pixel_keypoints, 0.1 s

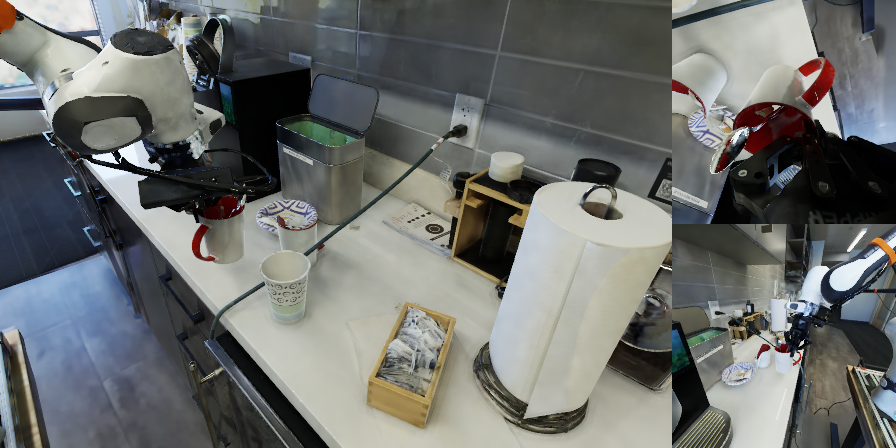R -260 -18 764, -6 61 79, -96 19 -22, 7. Camera 555, 1 -84 -54

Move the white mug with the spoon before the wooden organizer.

R349415494370482494358484496
